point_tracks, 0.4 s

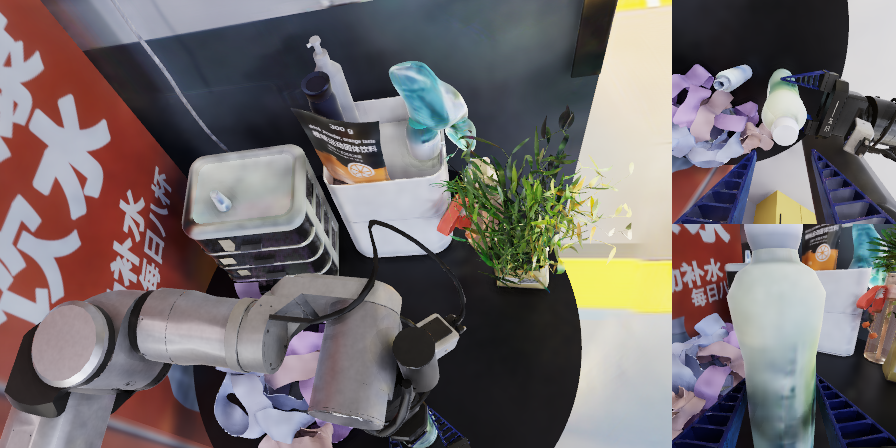R 116 307 868, -41 -76 50, 88 -47 -1, 63. L 75 244 729, 24 45 86, 61 62 -49, 56. Camera 1063, -24 -45 -86
0: (448.5, 496.6, 0.808)
1: (386.3, 431.8, 0.868)
2: (432.9, 407.0, 0.868)
10: (376.8, 391.8, 0.626)
11: (412.0, 432.1, 0.710)
12: (374.1, 386.8, 0.748)

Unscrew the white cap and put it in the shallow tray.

0: (448.6, 498.2, 0.808)
1: (398.0, 427.4, 0.870)
2: (421.7, 414.7, 0.870)
10: (381.9, 396.0, 0.645)
11: (416.0, 434.7, 0.730)
12: (378.5, 390.1, 0.767)
